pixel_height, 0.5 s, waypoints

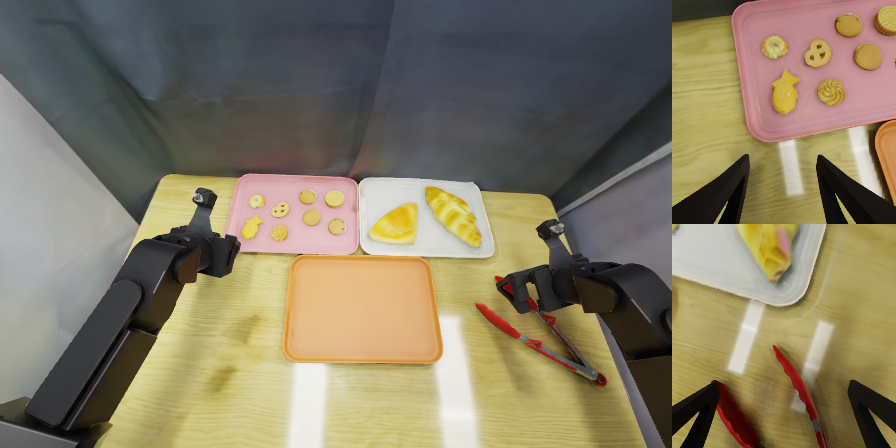R 367 536 192, -12 91 40, 96 0 28, 100. L -208 522 256, 13 81 57, 97 0 -23, 52. Base. Camera 615, 1 86 50, 100 -2 0

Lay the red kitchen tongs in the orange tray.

R563328087488455495501 L224244093500500500501 B500500500
